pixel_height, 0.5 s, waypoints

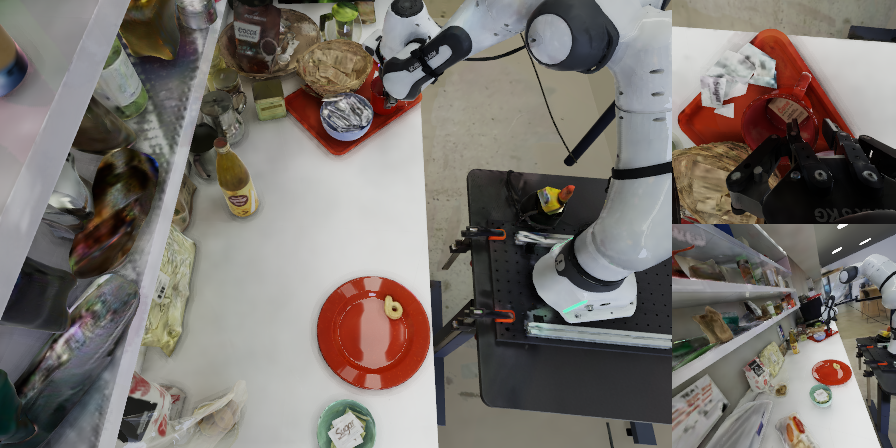R 146 939 875, -2 98 17, 5 17 -98, 35. Camera 1008, 0 89 45, 100 0 0

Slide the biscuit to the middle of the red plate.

R390110120497512500527
